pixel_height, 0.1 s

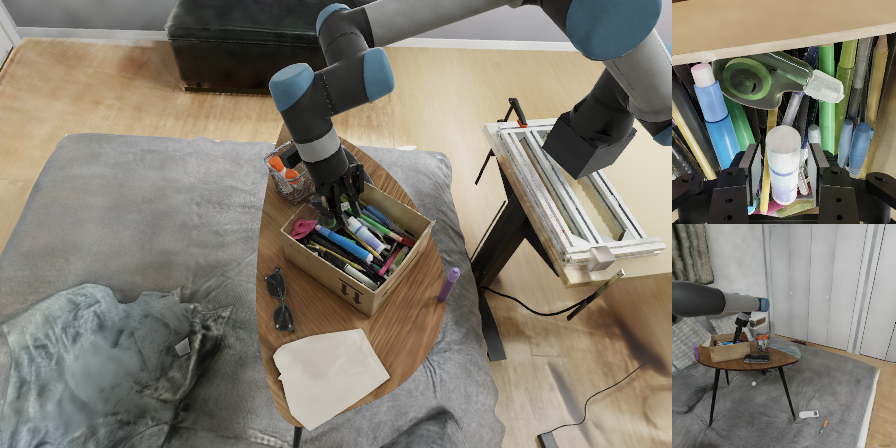R 26 689 503, 34 91 -25, 70 -7 72, 30. Camera 783, 0 82 57, 100 0 0

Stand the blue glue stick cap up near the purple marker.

R350218082500499499501
